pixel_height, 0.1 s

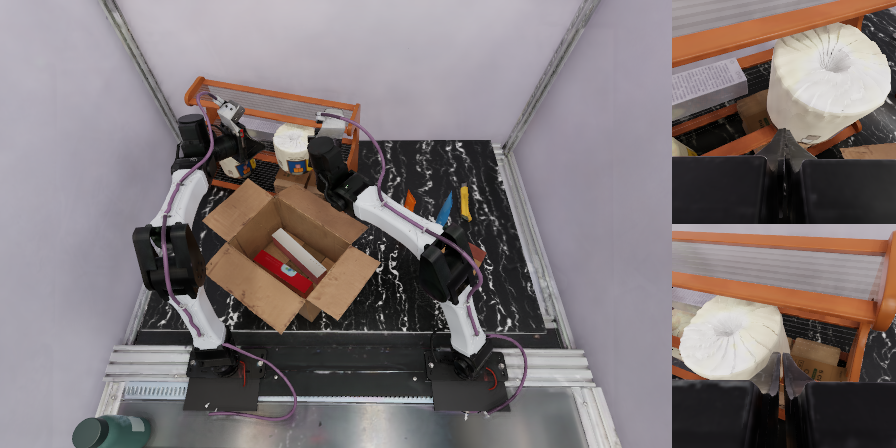R -57 686 657, -13 15 98, 98 16 10, 0. L -222 718 689, 69 24 68, 72 -14 -68, 0. Camera 975, -2 86 51, 100 2 0

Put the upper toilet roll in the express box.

R318151264493494493500 L264139261503500500500
